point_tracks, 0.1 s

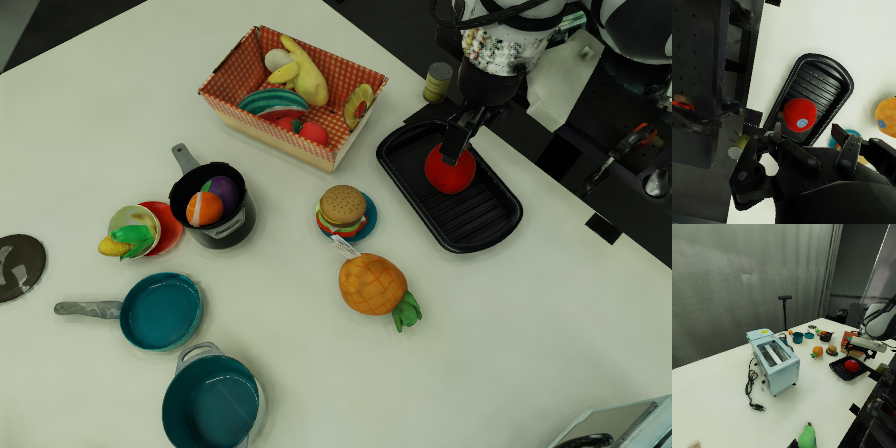R 187 -122 664, 0 46 89, -54 75 -38, 88. Camera 650, 0 -45 -89
0: (486.7, 81.8, 0.557)
1: (477.8, 117.7, 0.685)
2: (446.1, 167.3, 0.643)

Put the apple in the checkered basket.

0: (477.6, 99.3, 0.586)
1: (470.8, 130.5, 0.714)
2: (440.1, 178.6, 0.673)
